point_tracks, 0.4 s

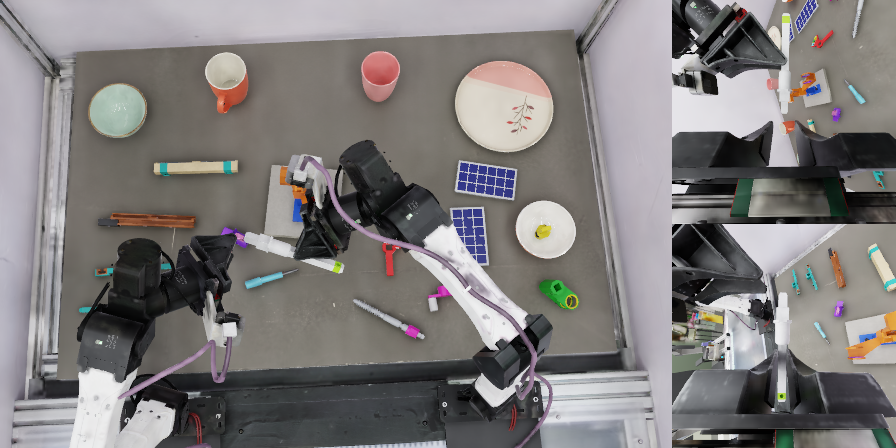R -58 39 1155, -87 28 42, 15 -65 75, 12. L -167 42 1123, 76 -26 60, -26 71 65, 34. Camera 1441, 0 -26 -97
0: (365.6, 227.6, 1.105)
1: (297.8, 254.9, 1.143)
2: (301.6, 241.3, 1.167)
10: (160.0, 274.1, 1.052)
11: (226.6, 262.4, 1.141)
12: (232.3, 238.7, 1.106)

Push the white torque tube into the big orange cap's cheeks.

0: (368.8, 228.0, 1.106)
1: (301.7, 254.4, 1.146)
2: (303.7, 246.1, 1.162)
10: (163.6, 272.3, 1.056)
11: (229.9, 262.5, 1.145)
12: (236.0, 238.5, 1.111)
